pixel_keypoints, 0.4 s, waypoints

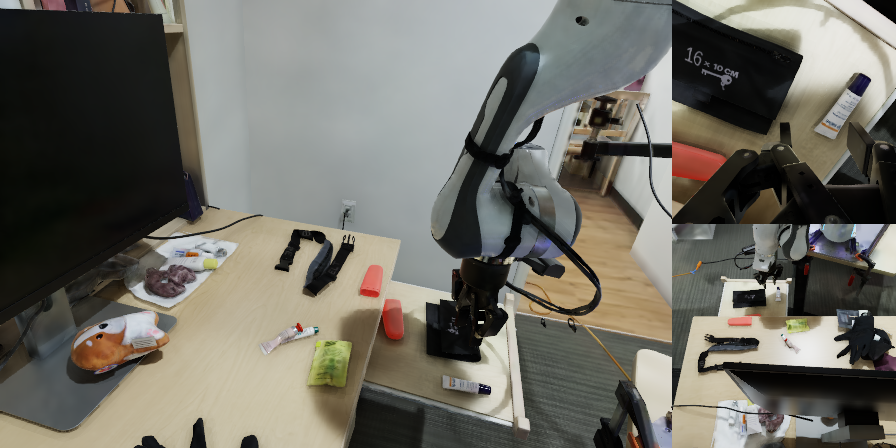R 238 192 736, -4 88 47, 22 46 -86, 46. Camera 526, 5 -89 -46

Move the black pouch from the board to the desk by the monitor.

R647542570620611546650631584
